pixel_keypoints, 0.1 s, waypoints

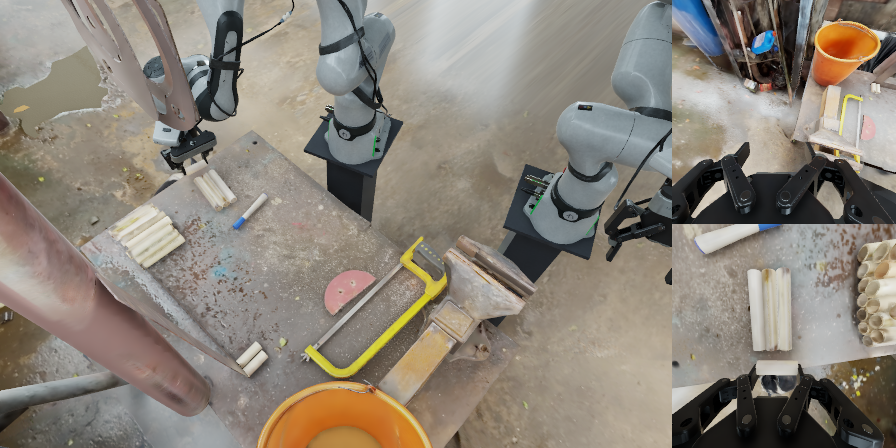R -406 -166 1360, -1 54 84, -81 48 -32, 64. L 496 78 780, -20 82 53, -89 -38 25, 90. Camera 1100, 0 -53 -85

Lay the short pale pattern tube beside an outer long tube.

R362363484380404477364408495 L840479500762549501835591499
